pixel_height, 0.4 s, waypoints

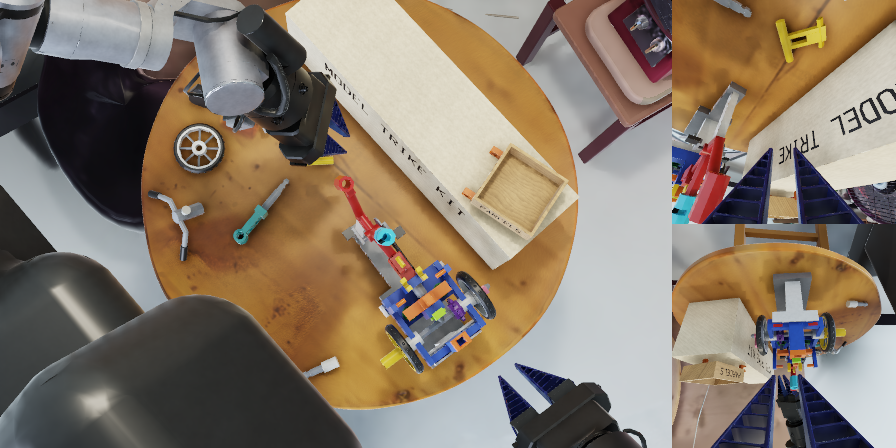R 220 1096 -16, -39 75 53, -81 0 -58, 24. L 7 1162 302, 42 90 -12, 19 4 98, 23. Camera 1312, 0 99 16, 100 0 0

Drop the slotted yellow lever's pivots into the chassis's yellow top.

R513377216500500500501 L317154046504473510499
